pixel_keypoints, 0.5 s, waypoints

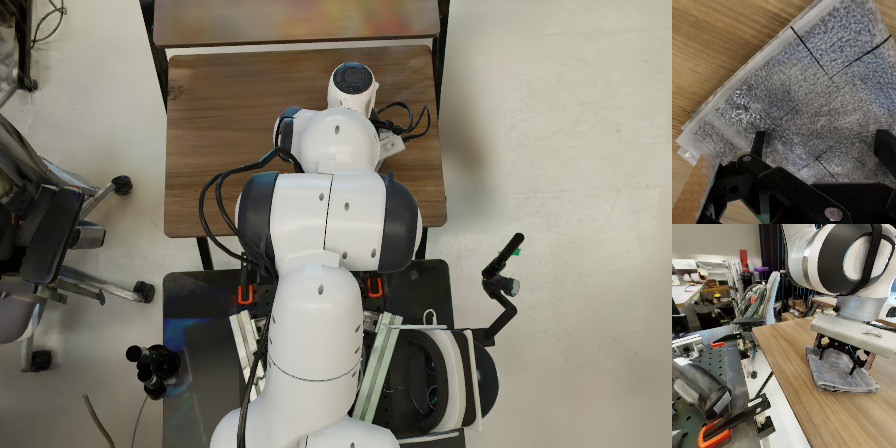R 27 -165 1364, 1 25 97, -90 42 -10, 88. Camera 1297, -1 -25 -97

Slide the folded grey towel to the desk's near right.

R539399491557413491515443491
